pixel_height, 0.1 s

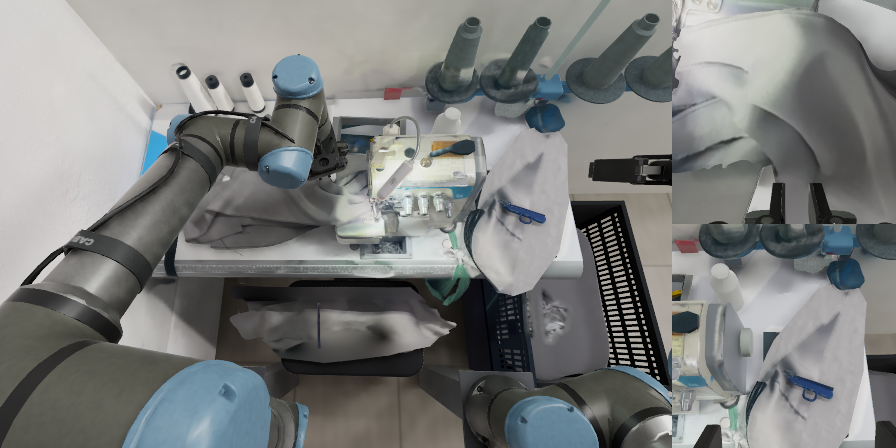R 377 448 223, 1 88 47, 100 0 -2, 88. L -72 723 372, 3 100 -3, -95 2 -31, 17. Camera 1041, -5 95 32, 100 6 0

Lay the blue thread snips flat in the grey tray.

L319194319500461504501
